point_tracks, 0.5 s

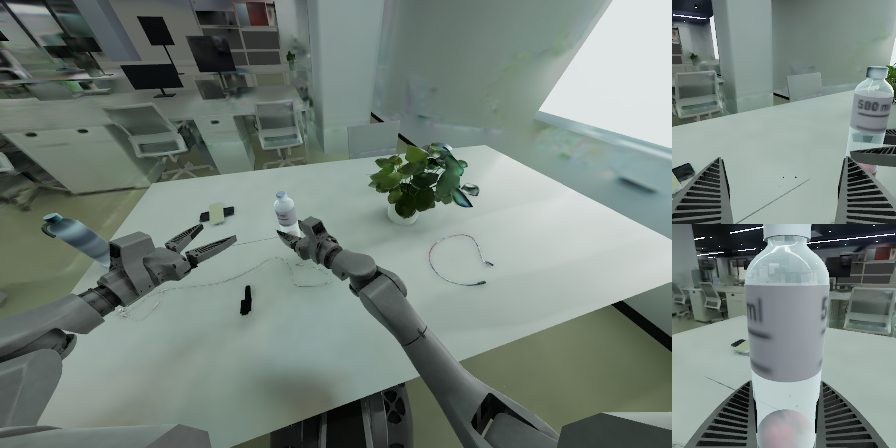R -165 14 660, -67 -31 67, 72 -49 49, 65. L -357 28 561, 35 -46 81, 93 26 -26, 119. Base. Camera 629, 0 -70 -71
0: (308.6, 240.7, 0.579)
1: (278.5, 234.4, 0.639)
2: (298.8, 222.2, 0.681)
10: (173.7, 257.7, 0.463)
11: (234.6, 239.7, 0.543)
12: (198.9, 227.2, 0.578)
base: (0.000, 0.000, 0.000)

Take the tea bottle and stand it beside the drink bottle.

0: (300.0, 238.7, 0.580)
1: (274.4, 231.0, 0.646)
2: (284.8, 224.2, 0.669)
10: (195.7, 251.4, 0.464)
11: (255.8, 240.3, 0.529)
12: (224.7, 221.9, 0.582)
